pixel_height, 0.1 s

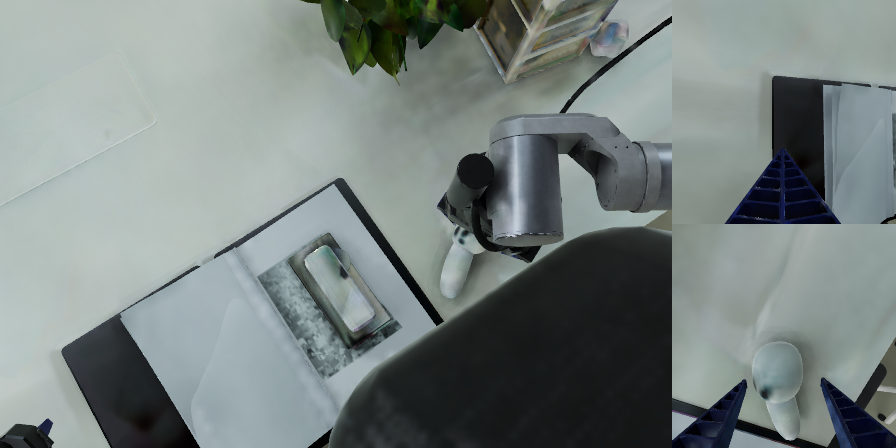R 208 841 230, 10 98 14, 84 -1 -55, 75. L -358 784 -28, 1 86 52, 77 -34 54, 0. Camera 896, 0 96 28, 100 0 0

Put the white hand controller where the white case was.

R493219095501500501501 L045425111500500500500
